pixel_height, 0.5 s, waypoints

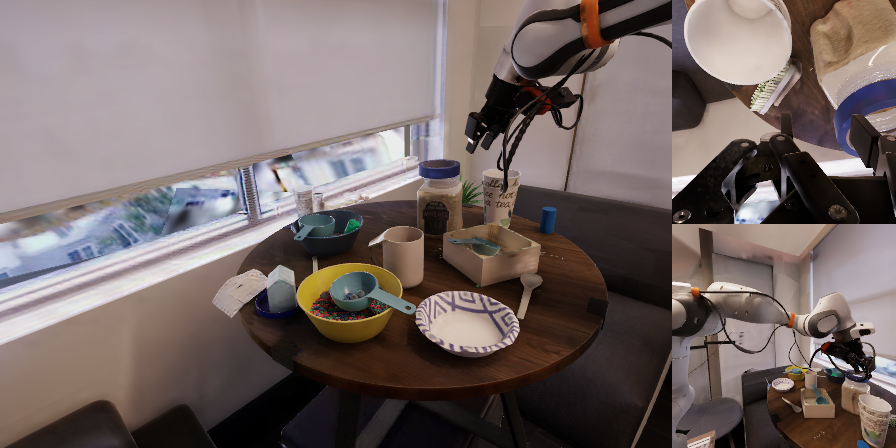R 323 186 864, -22 89 40, -87 0 -49, 46. Camera 400, -3 38 92, 100 8 0

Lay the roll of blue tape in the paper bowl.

R452158186488493492499
